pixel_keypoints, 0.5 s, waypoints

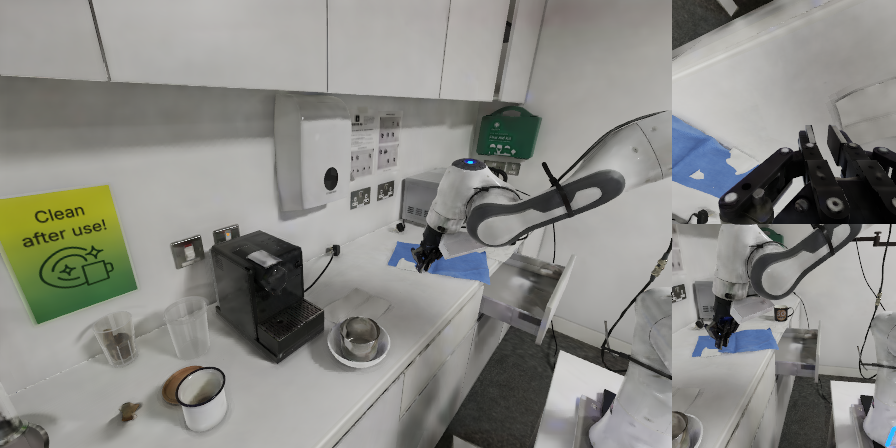R 256 128 884, -13 77 62, -91 16 -39, 19. Camera 602, 0 -93 -36

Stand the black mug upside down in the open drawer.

R642494626630532621620537619
